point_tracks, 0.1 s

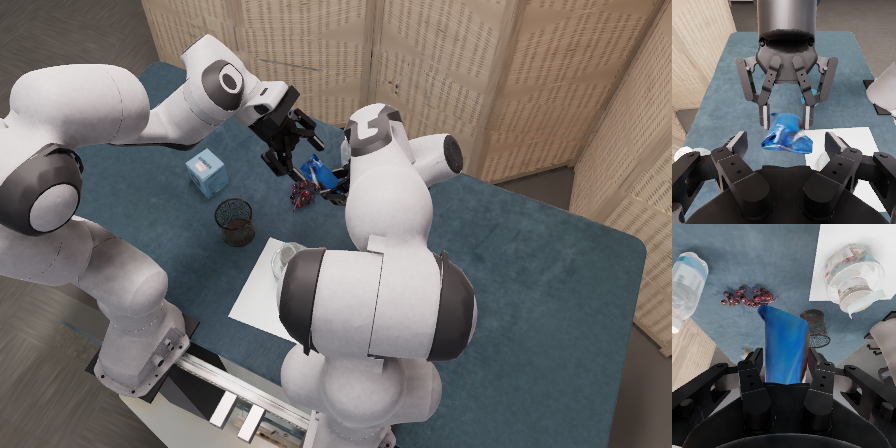R -7 -87 1230, -64 10 76, -42 78 -46, 50. L -53 -128 1204, 65 62 45, -42 78 -47, 85. Camera 1249, 0 -51 -86
0: (371.2, 174.5, 1.138)
1: (339.8, 172.0, 1.246)
2: (326.0, 196.2, 1.213)
10: (271.6, 124.0, 1.150)
11: (299.9, 181.9, 1.179)
12: (321.7, 145.8, 1.228)

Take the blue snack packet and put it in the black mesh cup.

0: (371.2, 174.5, 1.138)
1: (335.9, 178.8, 1.237)
2: (330.0, 189.2, 1.223)
10: (272.0, 124.3, 1.150)
11: (300.8, 181.2, 1.181)
12: (321.6, 146.4, 1.228)
